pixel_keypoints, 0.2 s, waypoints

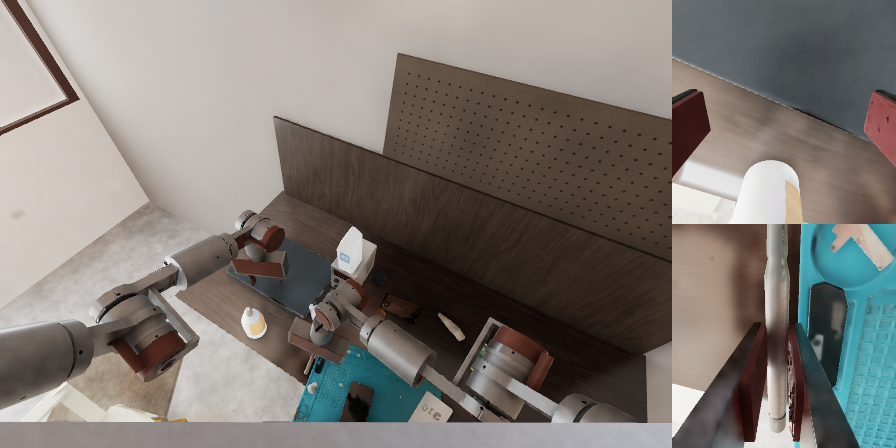R -63 371 919, -15 59 80, 92 38 -11, 10. L -219 185 1014, -1 63 77, 99 9 -7, 78. Base. Camera 981, 1 -64 -76

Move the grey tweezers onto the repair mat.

R481672500473689499479693501 L425556500444589500417584500 B500500500
